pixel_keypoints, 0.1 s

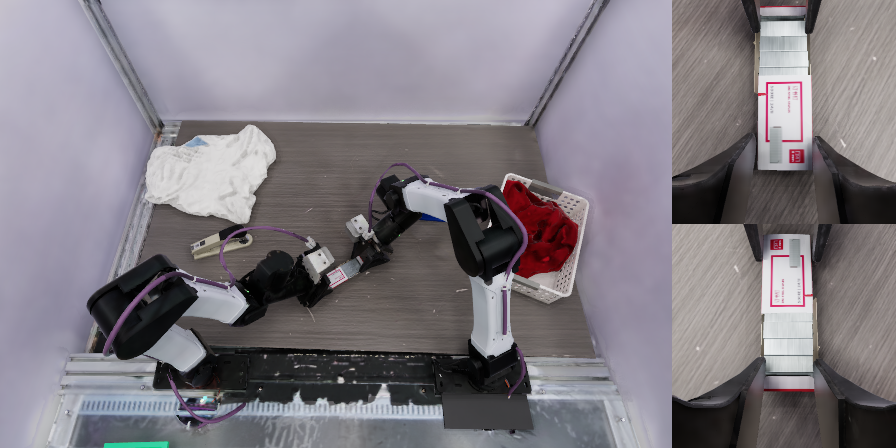R 54 94 1002, -72 65 24, -51 -74 45, 37. L -26 138 983, 76 -14 63, 50 75 -44, 41. Camera 948, -1 -50 -86

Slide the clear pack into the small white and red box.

R558517514525574512516553508 L446606505493603508483577505
